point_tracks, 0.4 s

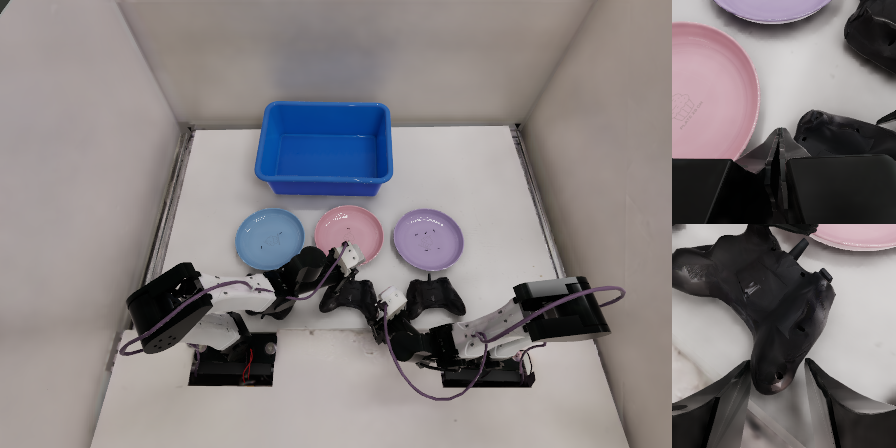R 97 223 939, -57 -47 67, 79 -55 29, 42. L 48 123 955, 82 -17 54, 44 79 -42, 2. Camera 967, -1 -49 -87
0: (407.6, 344.3, 0.858)
1: (365.0, 319.4, 0.930)
2: (383.5, 304.4, 0.948)
10: (314.9, 283.5, 0.891)
11: (356.7, 275.1, 0.951)
12: (352.6, 267.8, 0.960)

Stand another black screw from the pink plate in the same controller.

0: (407.6, 344.4, 0.858)
1: (365.5, 319.1, 0.930)
2: (383.1, 304.8, 0.947)
10: (317.3, 286.7, 0.889)
11: (360.0, 279.5, 0.945)
12: (356.6, 272.6, 0.954)
